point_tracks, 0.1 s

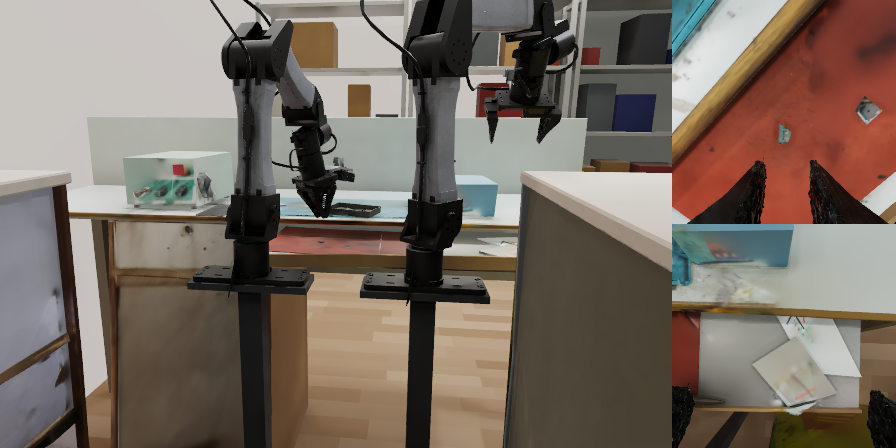R 374 -182 1047, 4 76 65, 99 4 -11, 94. L -34 -27 1174, 19 93 32, 59 15 -79, 26. Camera 300, 0 -98 -21
0: (527.4, 82.8, 0.969)
1: (487.3, 136.3, 1.054)
2: (543.8, 137.5, 1.041)
10: (311.0, 162.9, 1.137)
11: (327.0, 213.9, 1.156)
12: (315.8, 211.3, 1.193)

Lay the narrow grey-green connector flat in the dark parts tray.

0: (527.3, 82.8, 0.969)
1: (487.3, 136.3, 1.054)
2: (543.7, 137.5, 1.041)
10: (310.4, 167.6, 1.137)
11: (327.7, 217.9, 1.159)
12: (316.8, 214.8, 1.197)
